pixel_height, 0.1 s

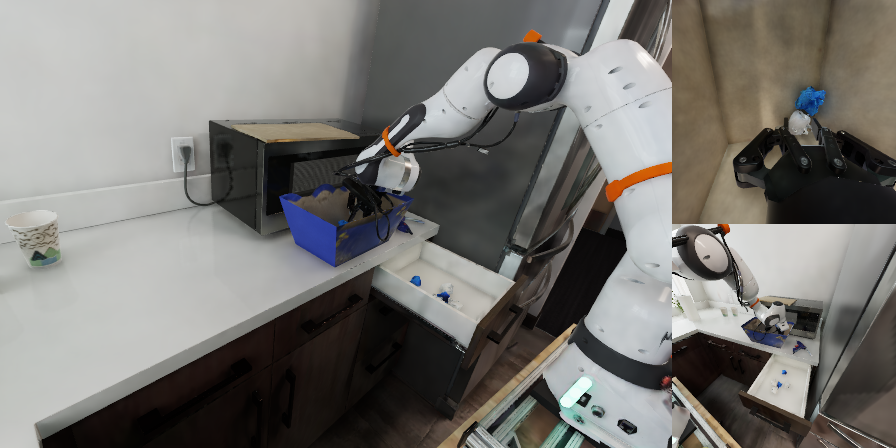R 130 471 1020, -22 96 20, -71 -29 64, 45. Camera 496, 5 43 90, 99 -13 0

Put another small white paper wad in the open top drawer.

R356224023501500501460
